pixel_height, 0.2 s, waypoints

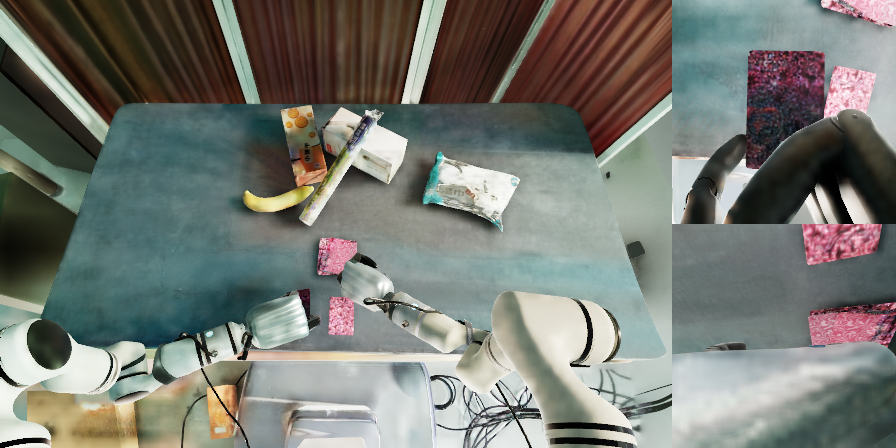R 53 791 241, 13 91 40, -97 3 25, 69, tips -24 83 138, -31 140 144, -30 81 87, -46 85 74, -65 86 72. L -100 774 136, 19 97 18, 97 -21 14, 54, tips 6 88 136, 19 133 146, 23 83 92, 38 90 76, 56 92 67. Camera 854, -2 91 42, 100 2 0

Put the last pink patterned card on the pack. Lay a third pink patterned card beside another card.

R394281074501500500508t500500500i500499500 L327322070506506505488t500500500i500500500
